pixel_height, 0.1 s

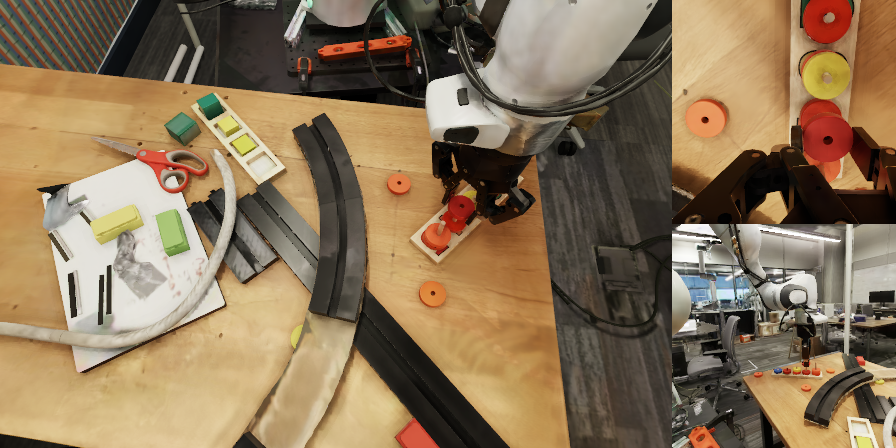R 177 471 269, 0 100 0, 67 0 -74, 36. Camera 535, 0 89 45, 100 0 0

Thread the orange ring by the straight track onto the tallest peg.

R460208059500500500464
